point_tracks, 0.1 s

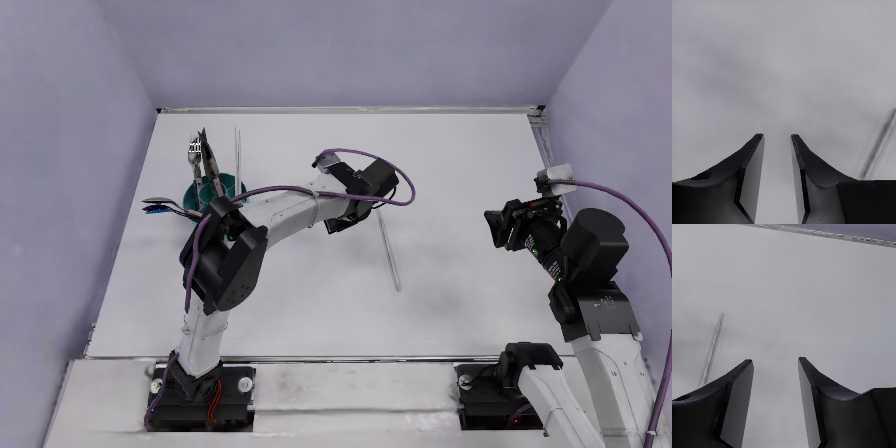R 302 -24 720, -27 -67 69, 96 -24 15, 36. L -5 -9 894, -29 -5 96, 88 -40 25, 25. Camera 857, 0 -50 -87
0: (541.8, 258.8, 0.638)
1: (486.5, 214.5, 0.716)
2: (514.0, 207.3, 0.725)
10: (351.0, 222.4, 0.779)
11: (342.4, 216.1, 0.900)
12: (325.1, 223.9, 0.888)

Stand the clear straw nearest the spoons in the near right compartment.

0: (541.8, 258.7, 0.638)
1: (486.6, 214.4, 0.716)
2: (514.0, 207.2, 0.724)
10: (367.6, 217.7, 0.780)
11: (363.0, 221.8, 0.901)
12: (345.0, 227.4, 0.892)
